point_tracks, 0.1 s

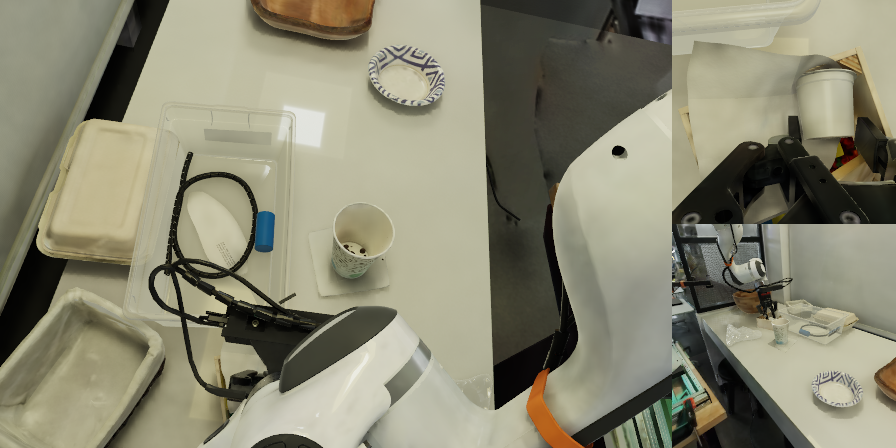R -60 204 670, -9 11 99, 98 16 7, 45. Camera 751, 15 -46 -88
0: (289.5, 402.7, 0.551)
1: (264.6, 377.5, 0.668)
2: (314.5, 384.6, 0.672)

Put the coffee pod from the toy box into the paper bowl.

0: (292.2, 399.7, 0.558)
1: (265.4, 376.6, 0.673)
2: (314.4, 383.4, 0.679)
